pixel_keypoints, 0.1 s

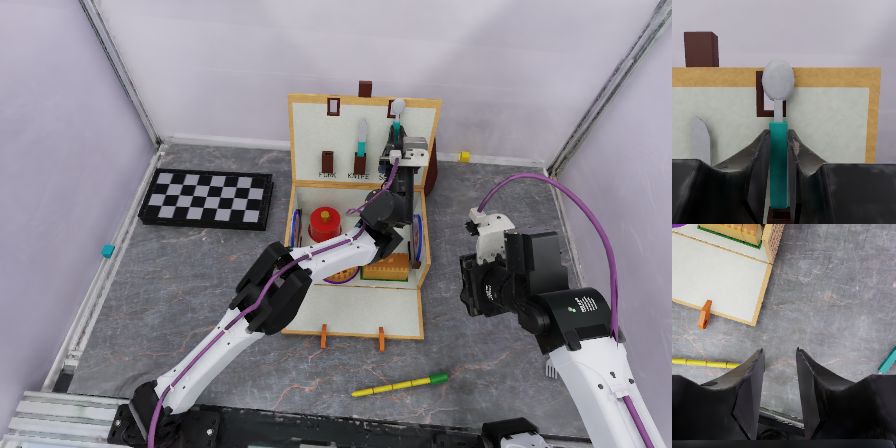R 241 120 724, -17 -8 98, 97 -21 15, 29. L 125 -191 840, 2 -100 9, 100 2 0, 15. Camera 884, 2 -55 -83

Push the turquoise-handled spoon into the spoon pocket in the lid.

R675631500621606499649595500 L560448499566363499556362499
